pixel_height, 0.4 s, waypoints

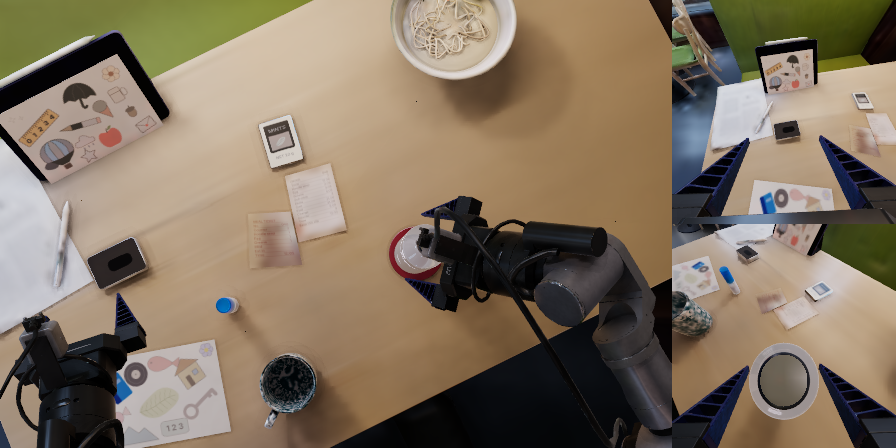R 127 1051 88, -67 72 19, 26 -1 97, 102. L -355 965 -8, -25 60 76, 95 0 30, 103. Camera 1172, 0 99 12, 100 0 0

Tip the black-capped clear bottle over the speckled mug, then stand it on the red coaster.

R439250150500500500501
